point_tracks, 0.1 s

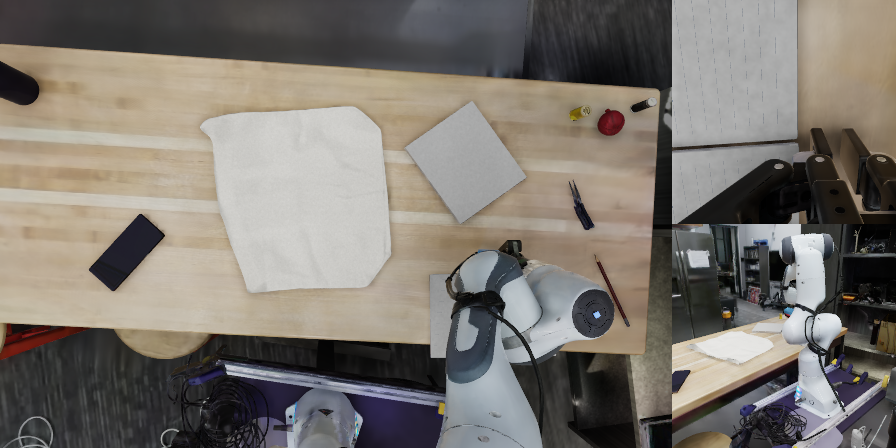R 348 89 935, -4 -10 99, 2 -99 -10, 15. Camera 939, 3 0 -100
0: (522.0, 277.3, 0.816)
1: (495.7, 272.8, 0.937)
2: (496.6, 256.9, 0.933)

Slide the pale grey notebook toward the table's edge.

0: (524.4, 284.1, 0.816)
1: (498.2, 279.1, 0.937)
2: (499.3, 263.0, 0.933)
